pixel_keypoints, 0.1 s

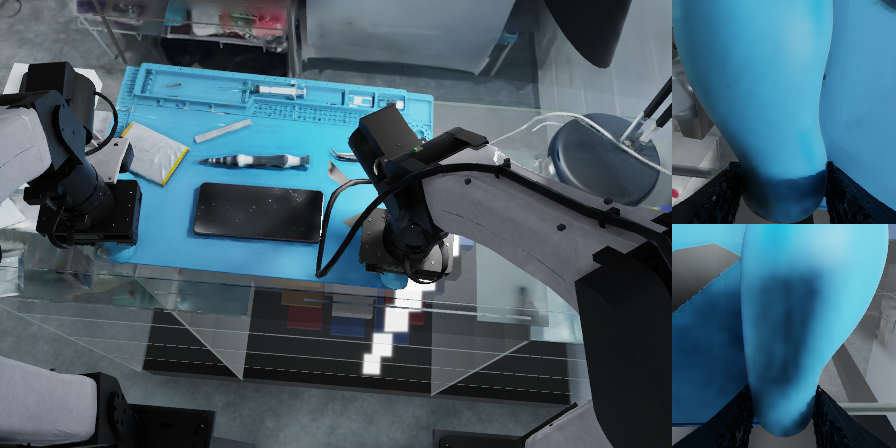R 75 51 710, -5 38 92, 99 15 -1, 36. L -277 15 707, -5 39 92, 100 0 6, 49. Camera 702, 2 -38 -93

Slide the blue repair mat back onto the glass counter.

R574510507552563505567567505 L245461511290524507270523511
